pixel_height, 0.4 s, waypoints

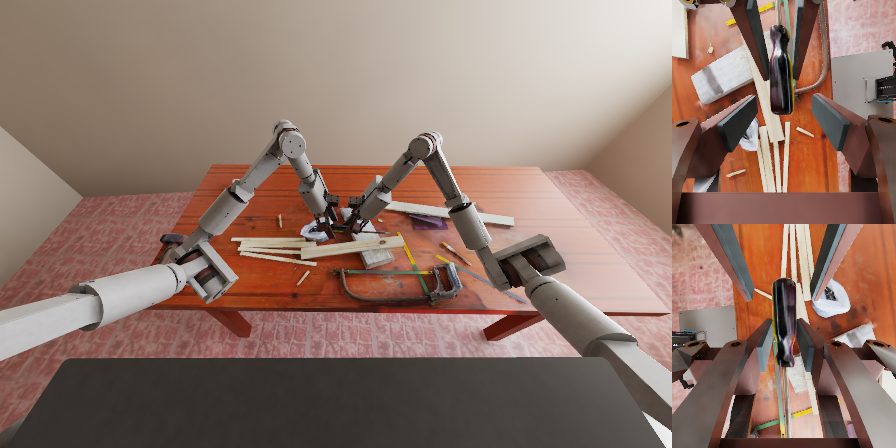R 33 545 438, -44 89 5, 11 0 99, 25. L -10 541 439, 31 95 -3, -10 0 -99, 60. Base. Camera 768, 0 77 64, 100 0 0

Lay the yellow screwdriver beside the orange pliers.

R347228226500500500475 L333227227500500500499 B500500500
